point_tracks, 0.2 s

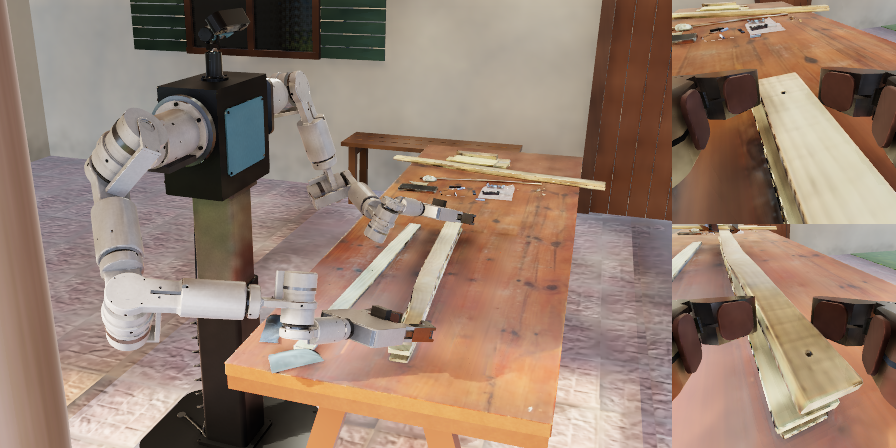R 187 241 1761, 60 7 80, 77 24 -60, 23. L 420 -27 2490, 57 7 82, 79 24 -57, 31. Camera 888, 0 -94 -34
0: (386.2, 325.3, 1.665)
1: (405.6, 320.4, 1.774)
2: (420.5, 326.2, 1.748)
10: (442.5, 213.1, 2.391)
11: (464.8, 217.8, 2.475)
12: (451.6, 214.3, 2.504)

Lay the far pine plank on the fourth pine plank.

0: (383.1, 327.1, 1.671)
1: (404.3, 322.9, 1.777)
2: (415.4, 327.3, 1.757)
10: (439.8, 214.8, 2.398)
11: (460.6, 219.1, 2.485)
12: (450.3, 216.3, 2.508)
